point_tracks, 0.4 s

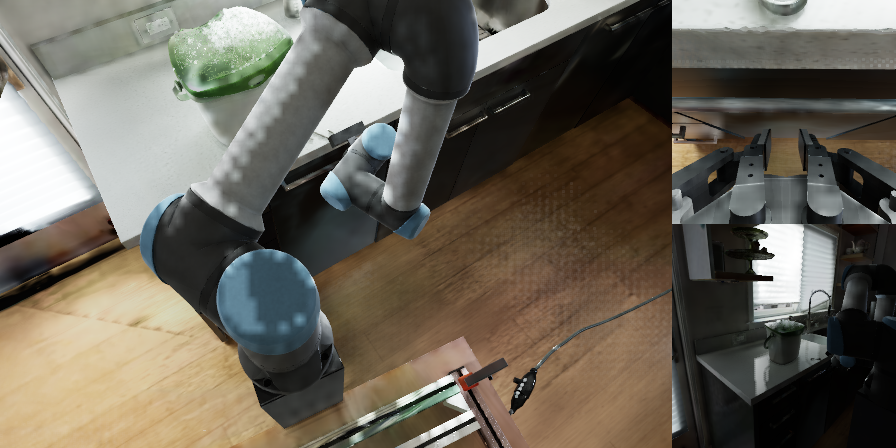R 22 -140 1164, -25 11 96, 84 -46 27, 26. Camera 849, -1 -51 -86
0: (357.3, 161.0, 1.048)
1: (337.0, 175.8, 1.158)
2: (351.3, 168.5, 1.170)

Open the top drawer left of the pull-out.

0: (365.2, 163.5, 1.016)
1: (343.6, 178.5, 1.125)
2: (358.3, 170.9, 1.138)
